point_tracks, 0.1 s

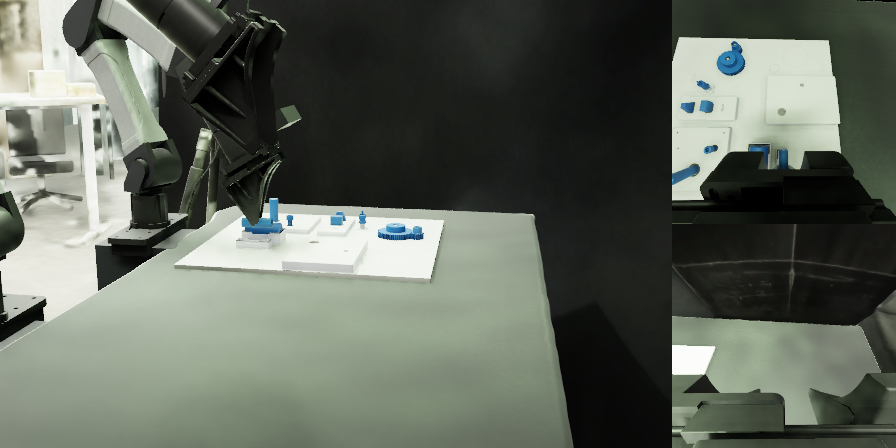R -80 -87 810, 74 67 3, -14 21 -97, 73. L -133 -11 1277, 51 86 9, -18 21 -96, 12. Camera 333, 0 -97 -22
0: (169.4, 59.3, 0.806)
1: (267.9, 134.2, 0.855)
2: (245.9, 143.7, 0.765)
10: (214.2, 152.5, 1.266)
11: (250.4, 219.0, 1.262)
12: (255.9, 215.1, 1.293)

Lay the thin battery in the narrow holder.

0: (169.4, 59.3, 0.806)
1: (268.0, 134.3, 0.855)
2: (245.9, 143.8, 0.765)
10: (213.4, 158.4, 1.270)
11: (250.4, 224.0, 1.271)
12: (253.9, 221.4, 1.291)
